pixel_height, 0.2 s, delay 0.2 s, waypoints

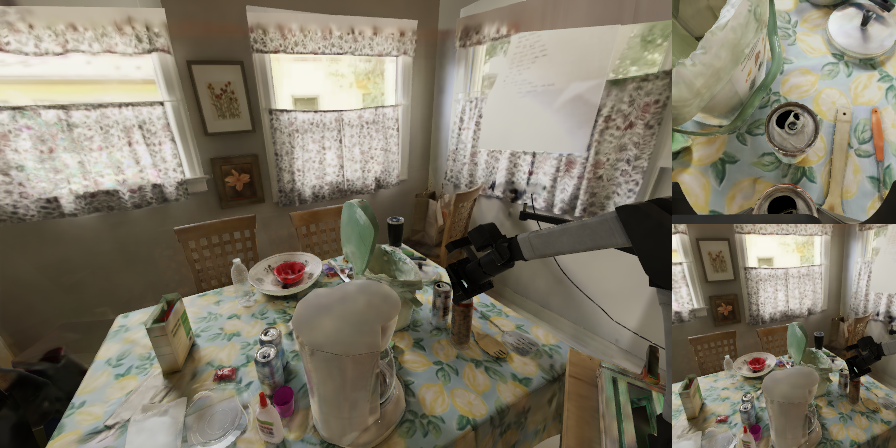R 341 504 627, -31 78 55, 89 2 46, 52. Camera 662, -2 36 93, 100 7 0

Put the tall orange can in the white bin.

R468263278509500502489
